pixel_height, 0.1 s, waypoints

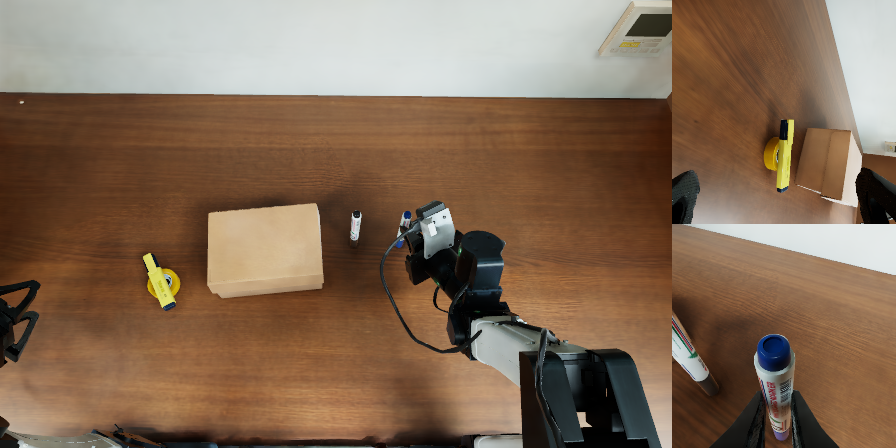R 135 737 336, -42 41 81, 88 0 47, 14. L -475 711 196, 36 49 79, 41 -84 34, 85. Camera 835, 1 90 43, 100 -1 0

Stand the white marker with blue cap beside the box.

R407234096500499501486 L034302124500501500501
